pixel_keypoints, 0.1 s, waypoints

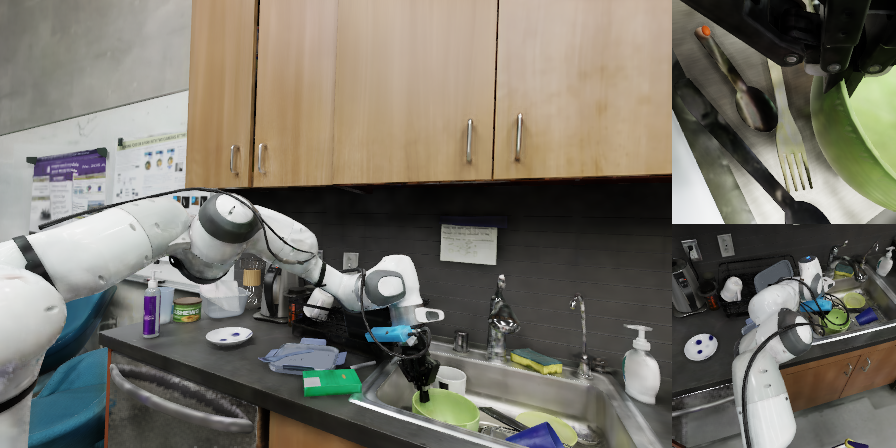R 212 416 786, 15 96 -24, 50 -29 -82, 5. Camera 504, 4 -100 0

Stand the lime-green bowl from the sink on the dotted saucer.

R571631485577707479583708487
